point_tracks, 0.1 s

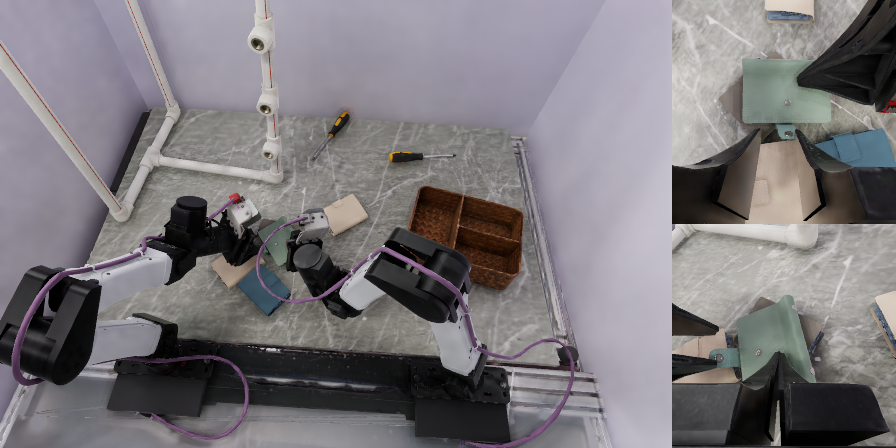R -110 42 971, -43 -61 67, 89 -16 42, 0. L -185 42 949, 72 -13 69, 54 73 -42, 36. Camera 910, 2 -52 -85
0: (309.2, 277.3, 0.891)
1: (285.8, 242.6, 0.966)
2: (293.7, 241.1, 0.975)
10: (207.7, 251.6, 0.867)
11: (261.5, 251.2, 0.937)
12: (250.5, 233.3, 0.961)

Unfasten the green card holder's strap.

0: (310.1, 272.3, 0.882)
1: (286.8, 237.5, 0.958)
2: (294.8, 236.1, 0.966)
10: (203.0, 248.7, 0.857)
11: (258.5, 248.9, 0.925)
12: (245.1, 234.2, 0.958)
